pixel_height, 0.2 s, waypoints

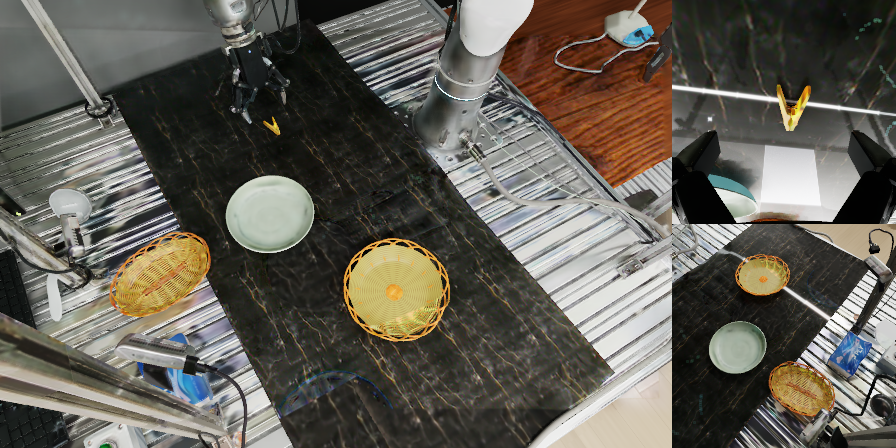R -147 848 737, 21 93 -29, 79 1 61, 91. Camera 894, 3 89 46, 100 -3 0

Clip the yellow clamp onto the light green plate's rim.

R269114037499507498501
